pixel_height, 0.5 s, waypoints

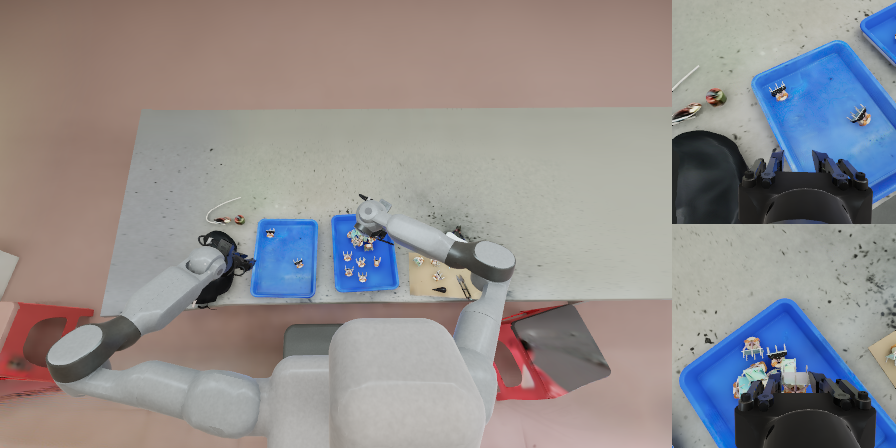R 158 1223 496, 14 97 22, 84 0 -55, 37. L -308 1198 384, 20 90 38, 88 0 -47, 39. Camera 1336, 0 92 40, 100 0 0

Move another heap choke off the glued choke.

R382265096499500499463 L250259137500500500501
